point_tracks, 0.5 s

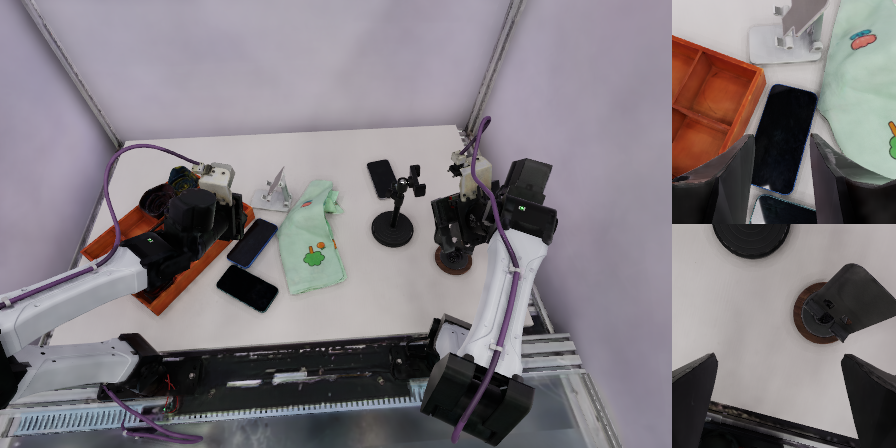R 246 12 751, -22 -12 97, 94 -30 17, 86. L -224 -21 820, 19 -48 86, 98 17 -12, 37. Camera 835, 0 -58 -82
0: (494.0, 238.9, 0.635)
1: (433.5, 237.8, 0.742)
2: (479.4, 222.0, 0.761)
10: (208.9, 242.9, 0.717)
11: (247.1, 216.9, 0.816)
12: (222.9, 212.6, 0.823)

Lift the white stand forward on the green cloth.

0: (533.0, 268.1, 0.619)
1: (472.7, 283.1, 0.728)
2: (521.8, 272.8, 0.741)
10: (267.2, 228.1, 0.823)
11: (281.3, 206.0, 0.933)
12: (260.8, 196.5, 0.914)
